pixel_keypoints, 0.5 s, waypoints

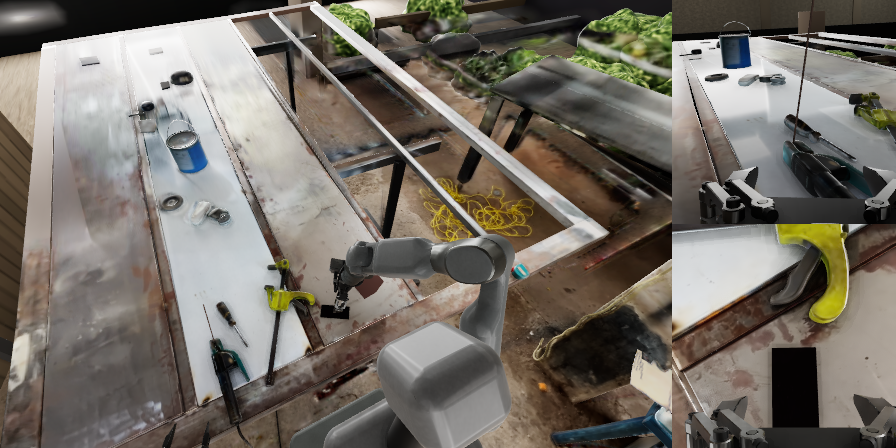R -2 279 1179, -26 60 76, 8 -77 64, 88. L -396 551 888, -5 -59 81, 100 -3 3, 89. Camera 1178, 0 -64 -77

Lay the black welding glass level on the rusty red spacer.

R508603539497646534500602537
